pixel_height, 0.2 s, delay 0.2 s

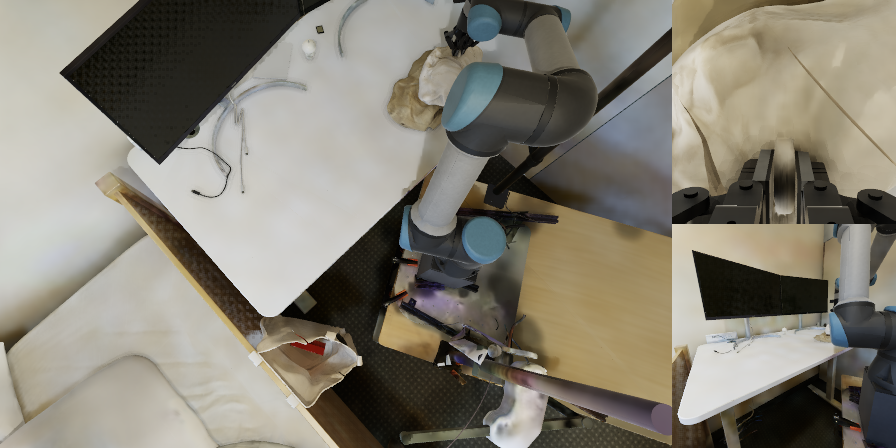R 377 982 807, 0 100 0, 99 0 12, 10. Camera 1138, 0 97 25, 100 0 0

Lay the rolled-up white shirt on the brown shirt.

R458051153500501500516
